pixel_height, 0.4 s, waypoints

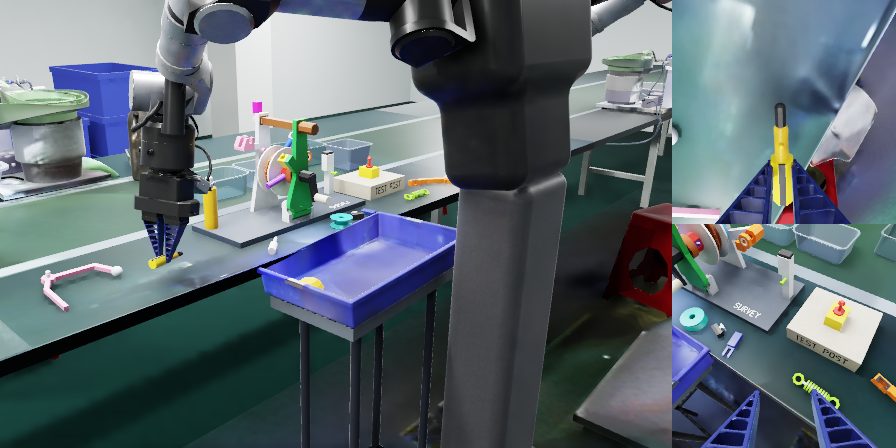R 265 269 1508, -81 57 11, 14 1 99, 39. L -296 416 1016, -5 99 -11, 92 0 -39, 16. Camera 473, 0 33 94, 100 -1 0

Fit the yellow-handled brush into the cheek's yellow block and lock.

R449126199501501501500 L165255060501500500484
